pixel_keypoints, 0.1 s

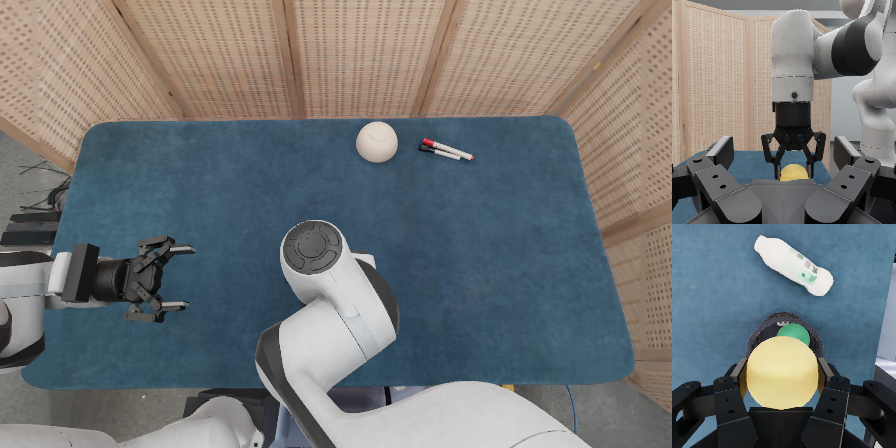R -23 146 715, 1 37 93, 5 93 -37, 54. L -253 89 612, 98 -8 -16, 2 94 -35, 85. Camera 880, -1 -34 -94

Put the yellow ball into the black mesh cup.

R485602518488603506488629528 L289584500348627499356532501
